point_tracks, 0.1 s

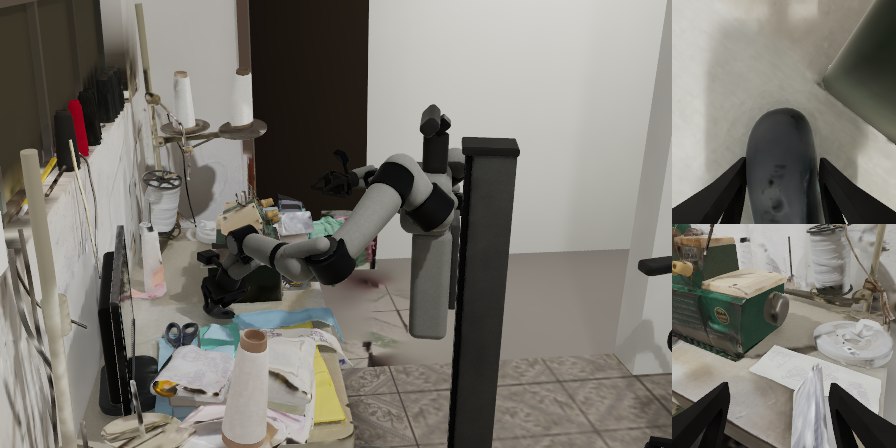R -51 -112 2316, -82 26 -51, -57 -28 77, 61. L -298 205 1802, -39 71 59, 70 -18 69, 44. Base. Camera 834, 0 -94 -34
0: (350.4, 180.2, 2.377)
1: (327.1, 192.1, 2.285)
2: (313.1, 185.9, 2.347)
10: (230.8, 274.1, 1.731)
11: (226.6, 303.1, 1.824)
12: (205.4, 309.8, 1.780)
base: (0.000, 0.000, 0.000)

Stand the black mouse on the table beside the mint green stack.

0: (350.4, 180.2, 2.377)
1: (327.2, 192.2, 2.285)
2: (313.0, 185.8, 2.348)
10: (230.6, 274.0, 1.732)
11: (224.6, 303.4, 1.821)
12: (207.1, 309.0, 1.785)
